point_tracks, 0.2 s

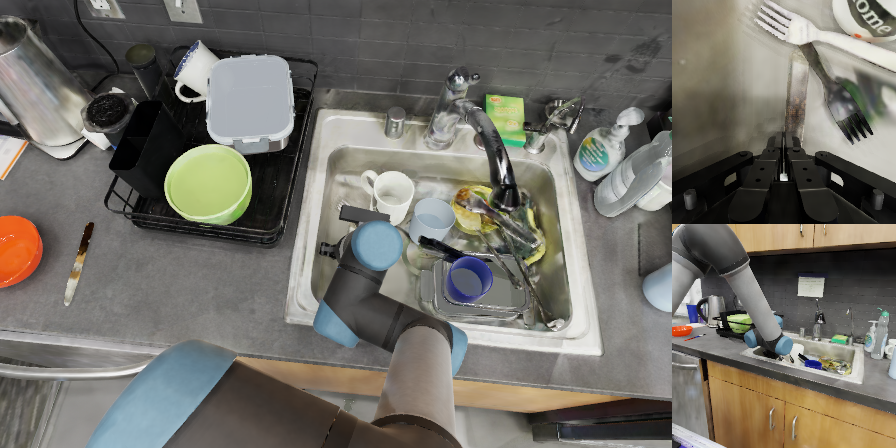R 18 70 926, -16 14 98, 97 21 13, 1. Camera 753, 0 -45 -89
0: (355.7, 252.5, 0.809)
1: (339.4, 255.8, 0.925)
2: (348.9, 257.7, 0.928)

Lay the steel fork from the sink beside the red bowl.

0: (354.0, 257.3, 0.804)
1: (342.1, 261.6, 0.921)
2: (351.3, 263.2, 0.923)
